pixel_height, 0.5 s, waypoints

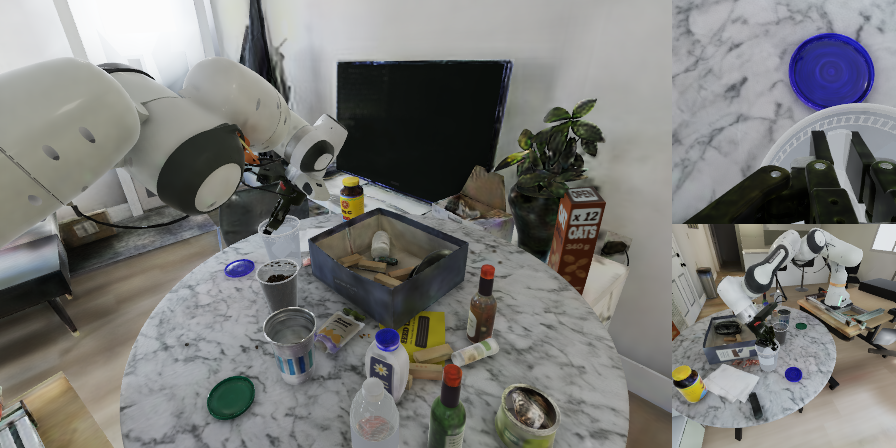R -219 443 846, -60 80 -3, -2 2 100, 15. Camera 574, -3 46 89, 100 7 0

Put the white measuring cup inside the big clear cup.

R271236108502498498499
